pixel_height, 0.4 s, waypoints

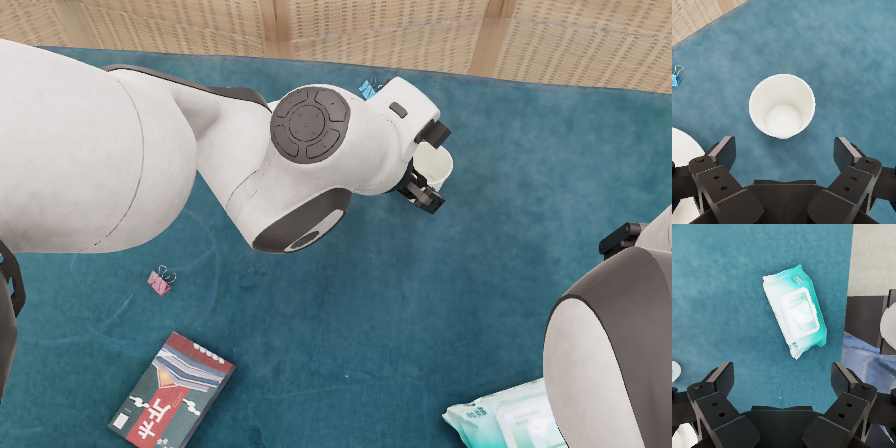R 231 488 122, 2 100 -1, -10 -1 -99, 85. L 97 678 402, 37 86 36, 68 2 -74, 85. Camera 788, 0 90 43, 100 0 0

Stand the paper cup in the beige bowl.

L413172102500499497499
